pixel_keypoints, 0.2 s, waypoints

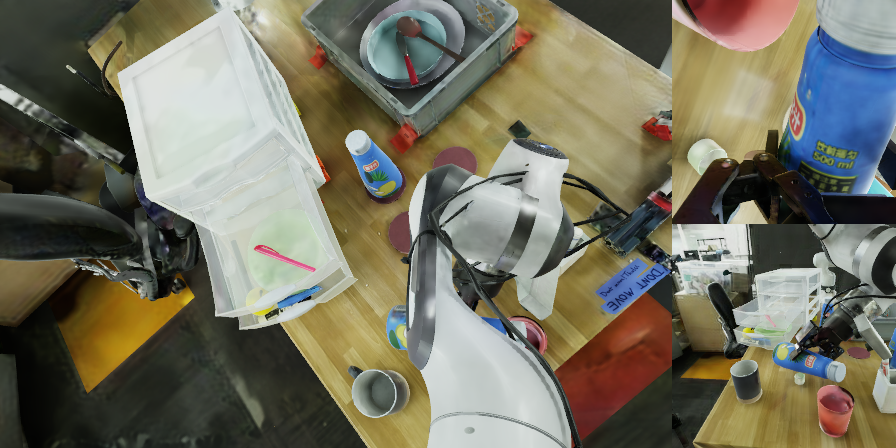R 188 180 809, -17 80 57, -46 45 -77, 66. Camera 979, -33 -28 -90

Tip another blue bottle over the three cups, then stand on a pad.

R601578482618649452603677503
